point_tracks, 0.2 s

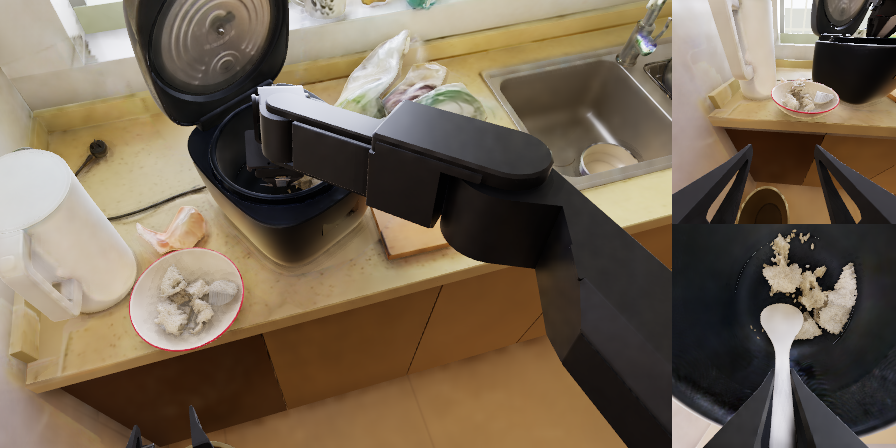R -89 -71 781, -10 46 88, 99 -7 15, 16. L -227 268 643, -33 -62 71, 94 -28 19, 70. Camera 773, 0 -56 -83
0: (281.3, 133.3, 0.675)
1: (269.9, 180.6, 0.778)
2: (292.3, 179.3, 0.783)
10: (173.3, 520.8, 0.558)
11: (199.1, 413.4, 0.652)
12: (130.8, 437.6, 0.635)

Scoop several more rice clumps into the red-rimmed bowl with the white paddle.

0: (282.4, 133.5, 0.677)
1: (275.9, 180.9, 0.780)
2: (288.3, 180.1, 0.783)
10: (173.4, 520.9, 0.558)
11: (199.1, 413.5, 0.652)
12: (130.6, 437.8, 0.635)
